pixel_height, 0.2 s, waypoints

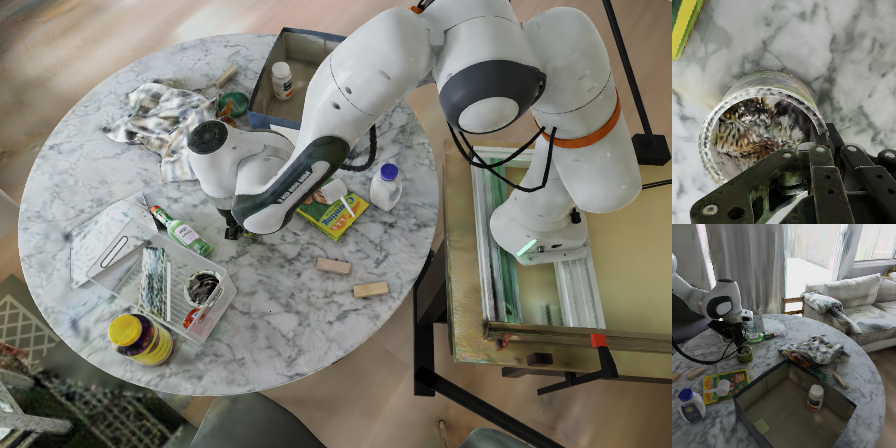R -209 943 460, 0 100 1, -15 1 -99, 5. Camera 992, 0 89 45, 100 0 0

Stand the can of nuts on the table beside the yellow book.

R245228050500500500527
